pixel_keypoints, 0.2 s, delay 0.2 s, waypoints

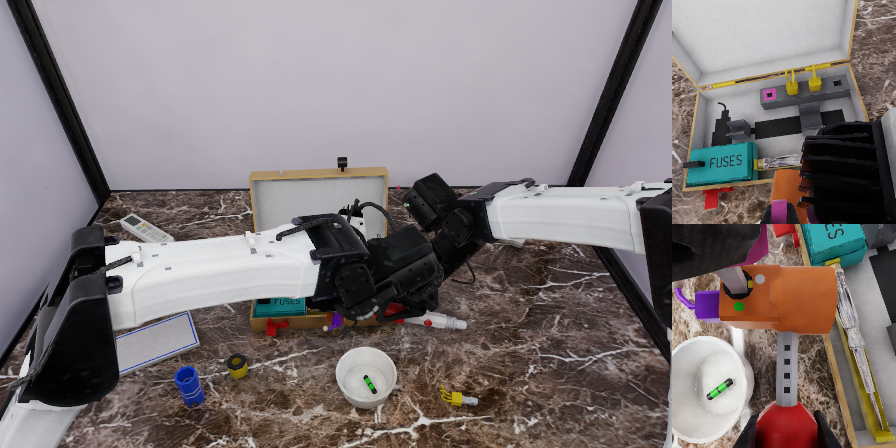R 78 139 729, -58 67 46, 16 -46 87, 30. L 5 90 692, -9 6 99, 99 11 9, 7. Camera 663, -1 -76 -65

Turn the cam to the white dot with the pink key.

R599559499547641506549619491 L523600497507588495495588491
